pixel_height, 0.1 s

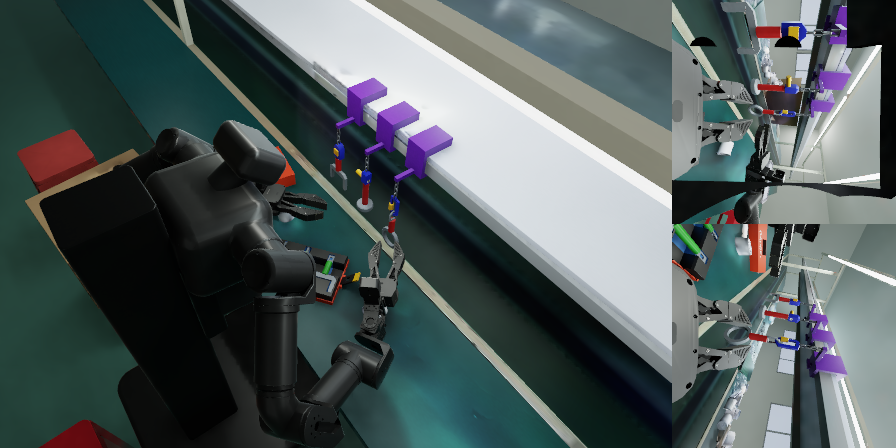R 138 1099 865, 17 -6 98, 97 -19 -18, 39. L -49 1082 989, 96 3 -27, -27 -7 -96, 32. Camera 1292, 0 76 65, 100 1 0

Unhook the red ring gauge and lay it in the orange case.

R390240204496500524501 L342207242502504496499
